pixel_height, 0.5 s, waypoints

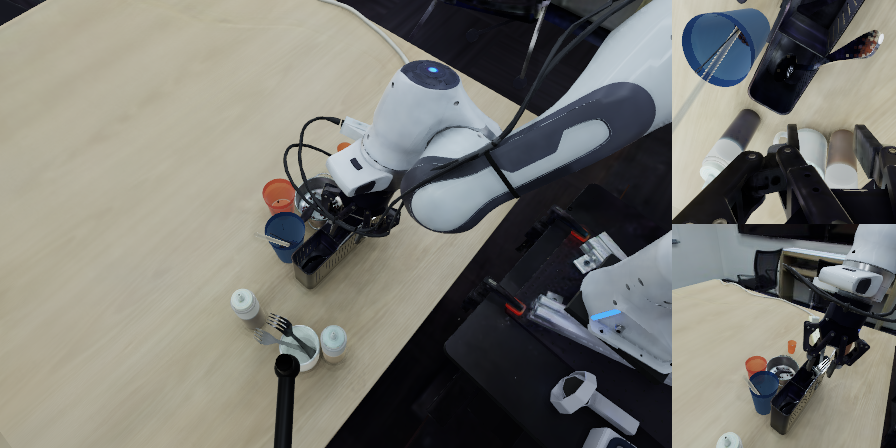R 21 700 338, -28 95 -16, 93 23 -28, 44. Camera 921, 0 89 45, 100 0 0

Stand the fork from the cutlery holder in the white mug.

R379196212478576487501
